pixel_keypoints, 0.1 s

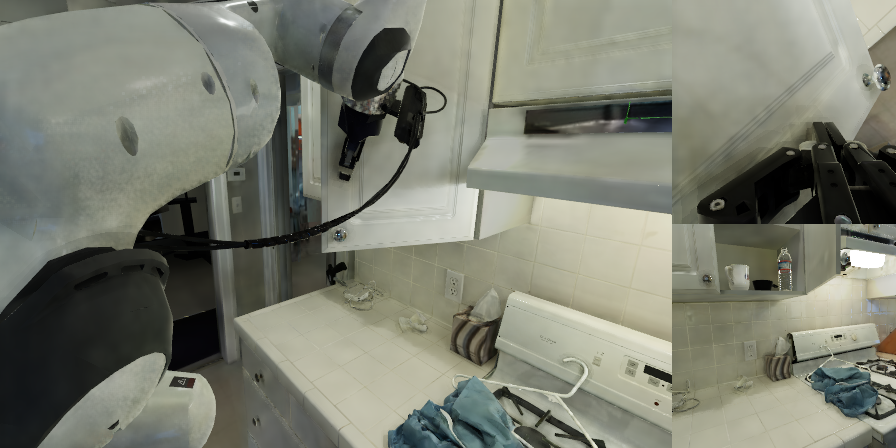R 20 -99 669, -17 59 79, -25 75 -62, 0. Camera 698, 0 -97 -26

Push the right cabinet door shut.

R505361560501421560498434558
